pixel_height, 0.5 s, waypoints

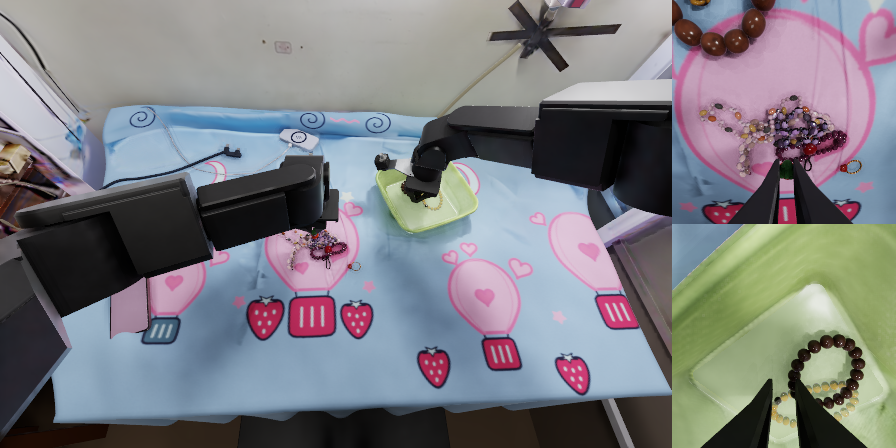R 187 569 395, 2 100 1, 29 -1 96, 17. L -44 536 292, 2 100 -1, 100 -2 -2, 10. Base. Camera 599, 0 87 49, 100 0 0

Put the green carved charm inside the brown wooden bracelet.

R418187084500496499506 L307199068500499500490 B500500500
